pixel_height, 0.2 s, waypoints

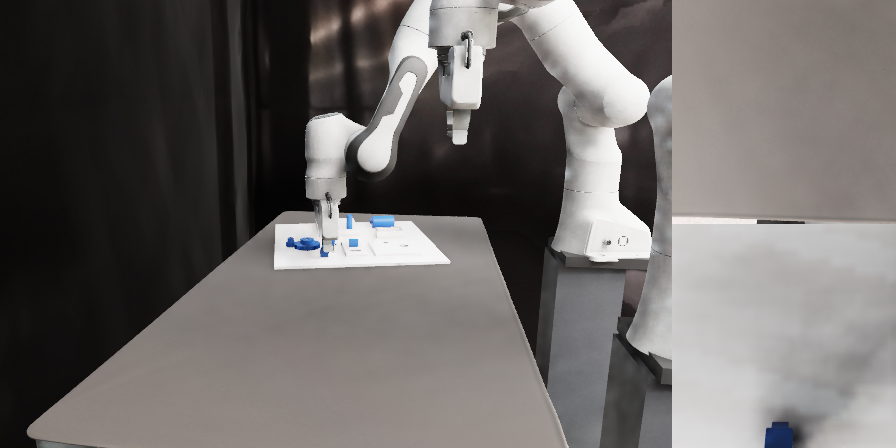R -22 340 1205, 1 100 -1, -10 1 99, 9. L 166 59 781, -1 100 2, 12 -2 99, 78. Camera 374, 0 23 97, 100 0 0

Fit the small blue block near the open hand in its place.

R327244038500500500494
